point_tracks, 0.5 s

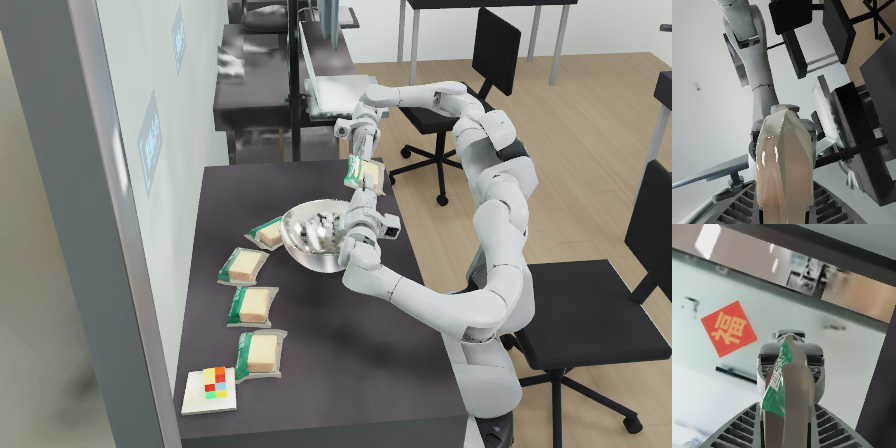R 76 -168 1884, -6 54 -84, -34 78 53, 30. L 76 -112 1812, 6 -55 83, -32 78 54, 30. Camera 1223, 0 -83 -56
0: (364.4, 144.6, 1.984)
1: (366.7, 156.2, 1.871)
2: (360.2, 171.0, 1.897)
10: (363.3, 206.1, 1.712)
11: (361.2, 189.7, 1.826)
12: (367.7, 174.6, 1.799)

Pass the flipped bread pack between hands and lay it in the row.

0: (364.8, 145.8, 1.987)
1: (365.8, 157.7, 1.874)
2: (361.3, 172.6, 1.900)
10: (362.1, 206.0, 1.710)
11: (360.9, 189.7, 1.823)
12: (365.7, 174.7, 1.797)
